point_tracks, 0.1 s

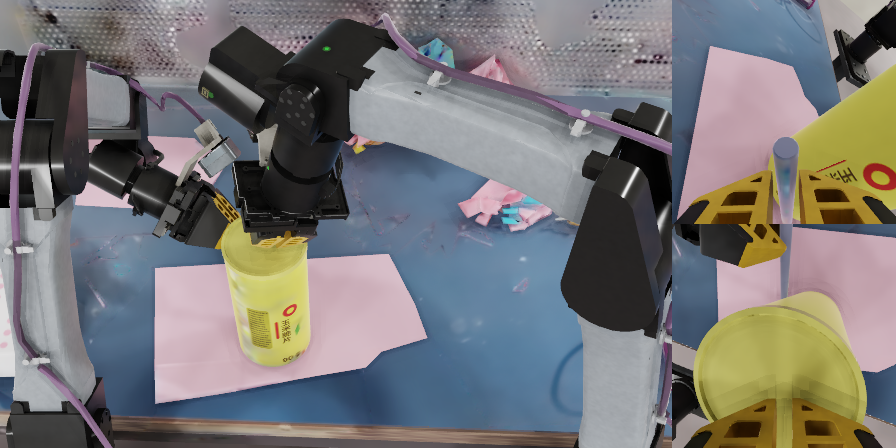R -64 12 759, -26 53 81, 95 -3 32, 3. L -117 13 893, 88 47 11, -2 26 -97, 9. Camera 779, 0 -66 -76
0: (299.4, 166.0, 0.663)
1: (262.7, 236.2, 0.756)
2: (284.8, 235.4, 0.763)
10: (148.2, 187.2, 0.879)
11: (236.9, 237.7, 0.879)
12: (240.3, 231.2, 0.907)

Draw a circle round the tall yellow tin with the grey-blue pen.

0: (302.6, 185.2, 0.680)
1: (275.3, 257.8, 0.772)
2: (297.4, 256.0, 0.779)
10: (174.5, 176.0, 0.893)
11: (251.9, 239.8, 0.897)
12: (254.1, 236.1, 0.917)
